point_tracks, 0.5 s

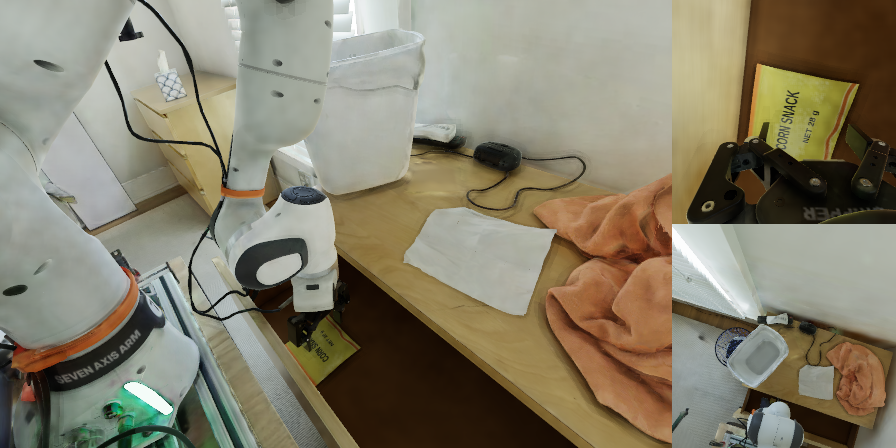R -27 235 699, 7 82 56, 69 -45 57, 88. Camera 423, -15 -78 -61
0: (317.9, 295.1, 0.631)
1: (304.5, 351.8, 0.668)
2: (340.6, 319.1, 0.730)

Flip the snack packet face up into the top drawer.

0: (317.4, 294.4, 0.633)
1: (303.8, 351.0, 0.669)
2: (339.6, 318.4, 0.732)
